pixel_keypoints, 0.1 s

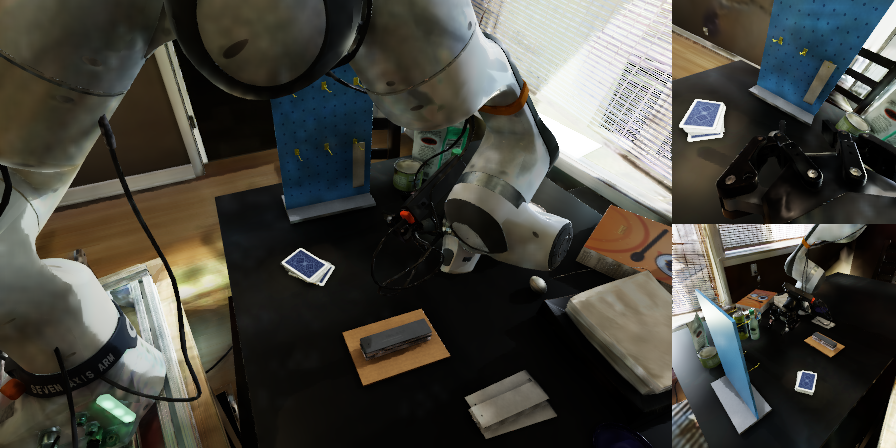R 127 -38 782, -52 -20 83, 69 -68 26, 55. Camera 626, -2 -76 -65

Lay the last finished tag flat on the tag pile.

R586485549537474540563448539
